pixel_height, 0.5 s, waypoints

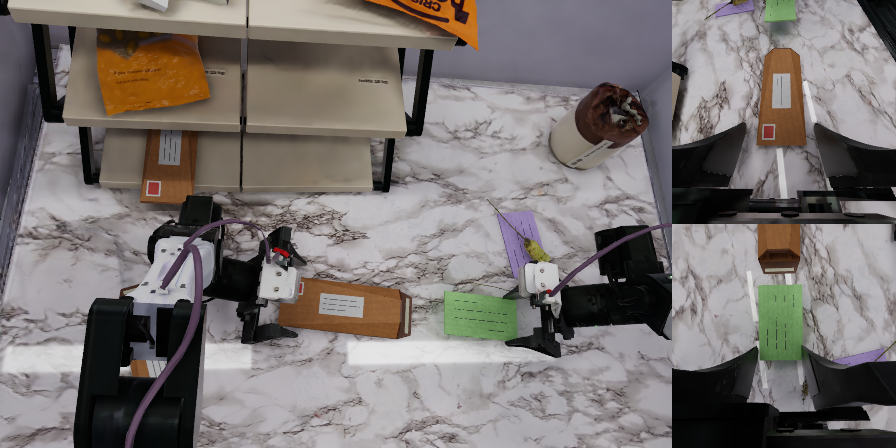R 394 800 167, -74 68 4, 7 2 100, 67. L 62 826 191, 94 34 -7, -9 3 -100, 104. Camera 858, 14 92 35, 99 -15 0

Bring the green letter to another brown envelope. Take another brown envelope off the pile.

R511317058500500500489 L294302014498500500501
